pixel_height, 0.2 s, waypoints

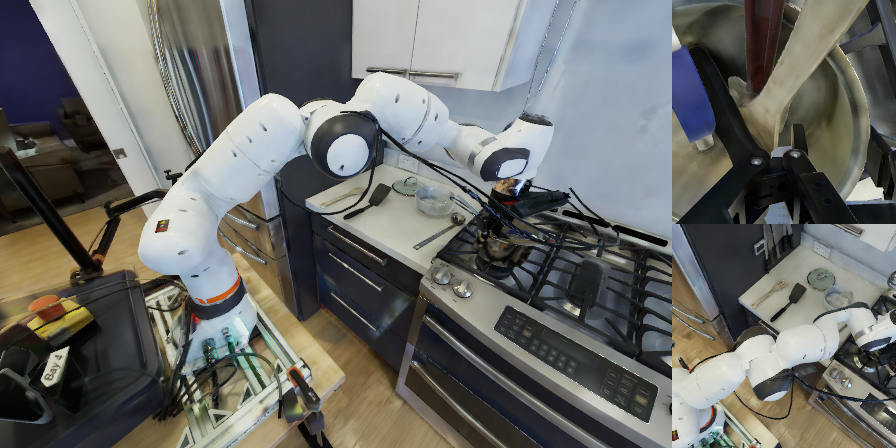R 467 492 622, 9 99 9, -94 11 -32, 39. Camera 634, -1 58 81, 100 2 0

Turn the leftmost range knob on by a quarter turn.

R490224192501508504501
